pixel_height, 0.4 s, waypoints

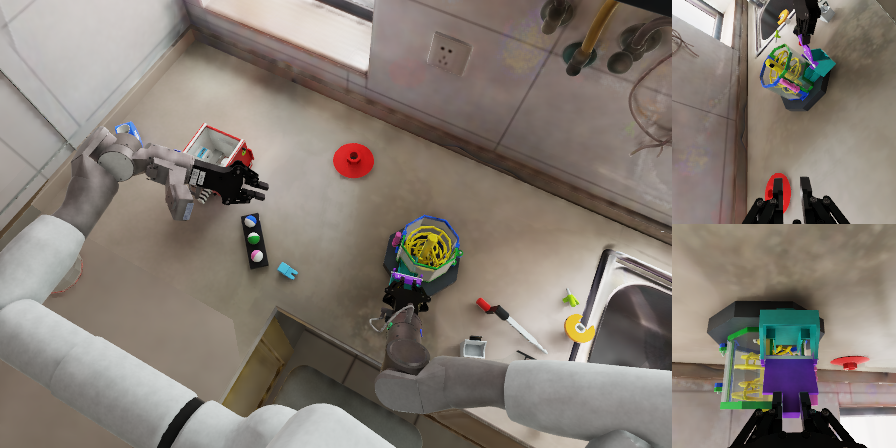R 147 902 267, 18 65 74, -97 -1 24, 16. L -149 801 428, 91 41 -9, -39 74 -55, 16. Camera 1024, 0 91 41, 100 0 0

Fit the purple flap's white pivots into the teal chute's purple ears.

R404298096499500500496 L261191223500500500501
